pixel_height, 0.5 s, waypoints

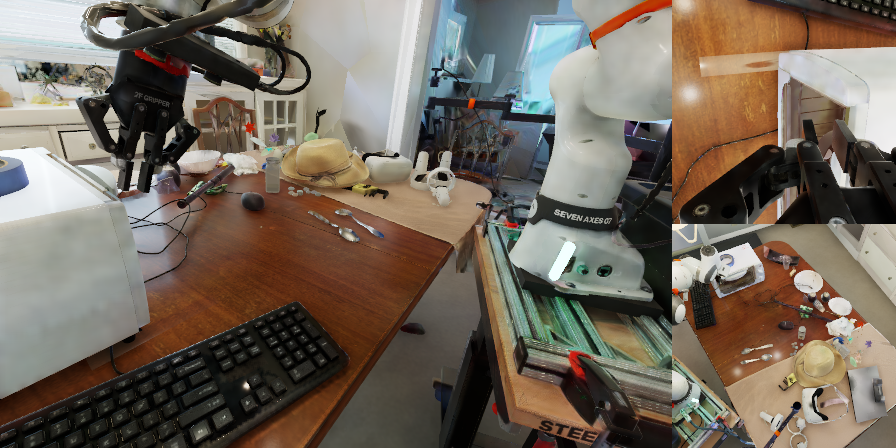R -244 140 395, -20 95 -23, -61 -31 -73, 19. Camera 356, 3 42 91, 100 -8 0

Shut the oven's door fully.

R169142259500500500551
